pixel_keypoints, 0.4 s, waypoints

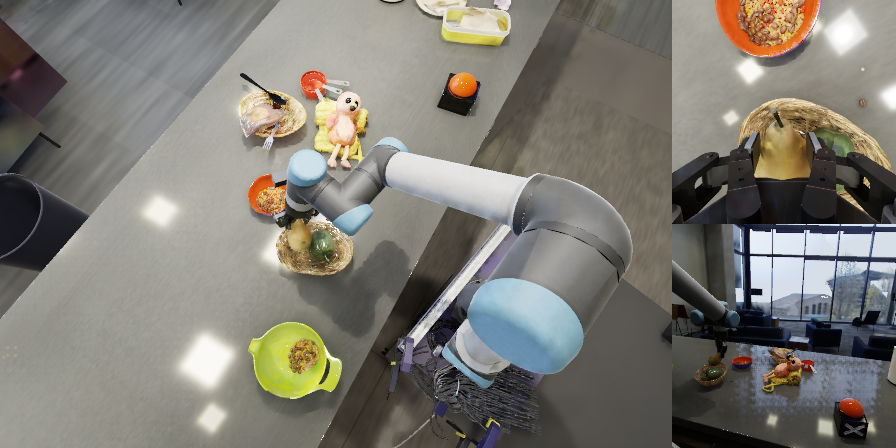R -107 -5 950, -17 37 91, 90 -31 30, 41. Camera 1048, 0 -31 -95

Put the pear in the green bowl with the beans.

R462513391455540410462536398
